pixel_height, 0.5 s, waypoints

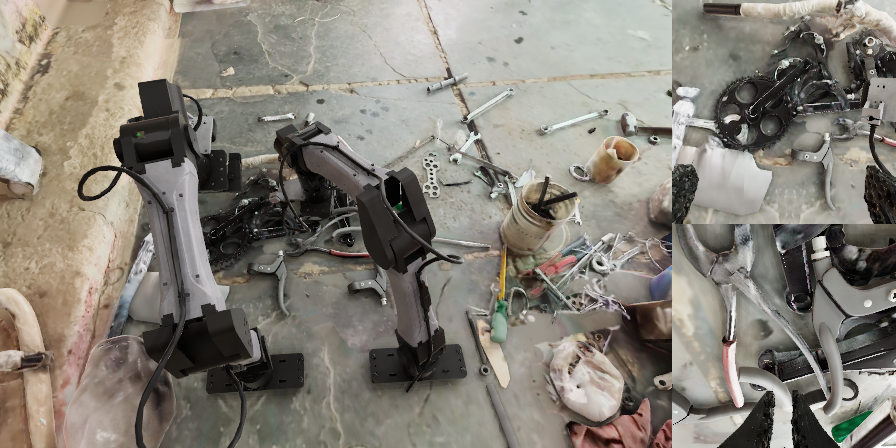R -25 772 513, 13 99 6, 8 -7 99, 13. L -229 567 446, -4 88 47, 100 1 8, 94. Camera 880, 0 85 53, 100 -1 0

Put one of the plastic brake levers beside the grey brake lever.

R315201111524572521511 L209181313
